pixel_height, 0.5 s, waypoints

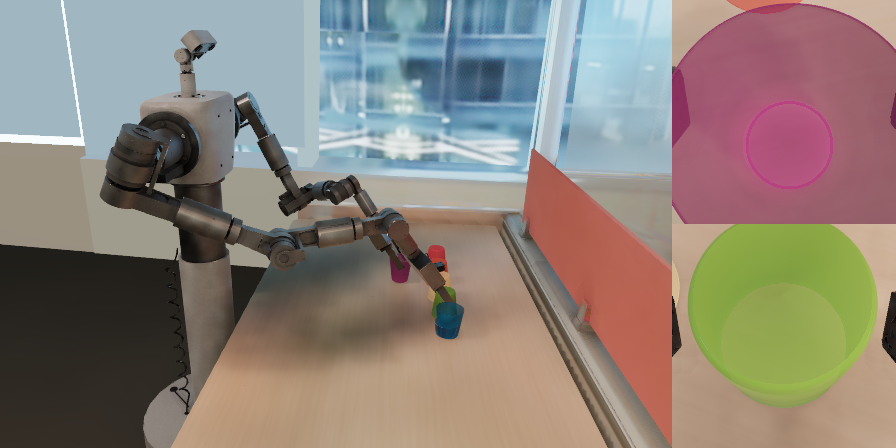R 320 740 1409, 56 82 13, 24 -1 -97, 78. L 227 736 1648, 54 82 -19, -32 -1 -95, 77. Camera 808, 0 34 94, 100 0 0

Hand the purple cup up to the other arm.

R443290086504501500501 L403257088497499501483
